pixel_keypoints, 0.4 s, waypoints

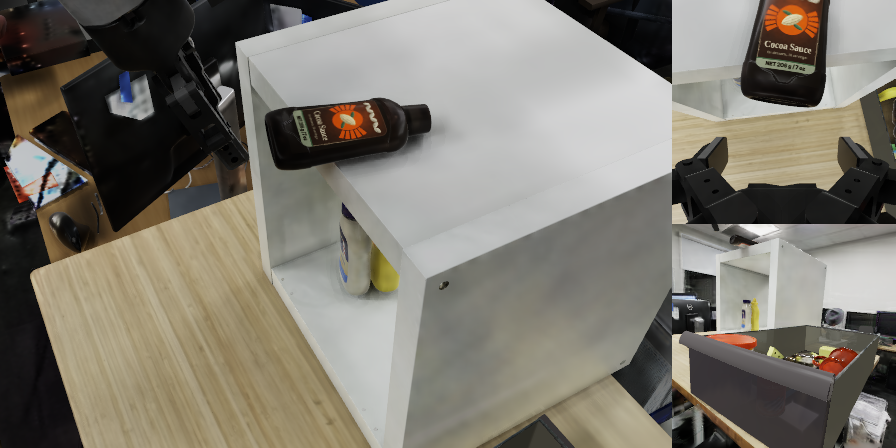R -103 -87 625, 36 54 76, 37 67 -65, 85. Camera 847, 0 -70 -72

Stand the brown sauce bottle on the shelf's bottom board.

R460129506462260501489358496
